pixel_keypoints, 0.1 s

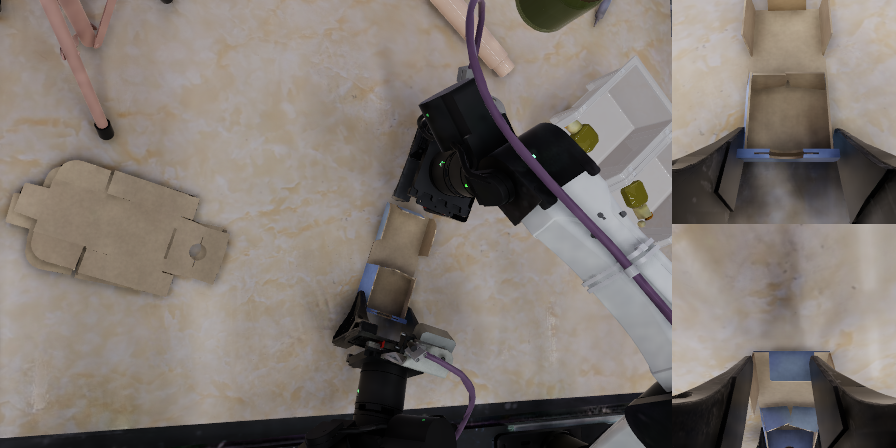R 109 -40 719, -19 -10 98, 92 33 21, 46. L 66 114 712, 20 -87 46, 92 32 22, 70. Camera 703, 24 -6 -97

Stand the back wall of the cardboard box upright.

R615461515554465512599489511 L533757500575637499520611501
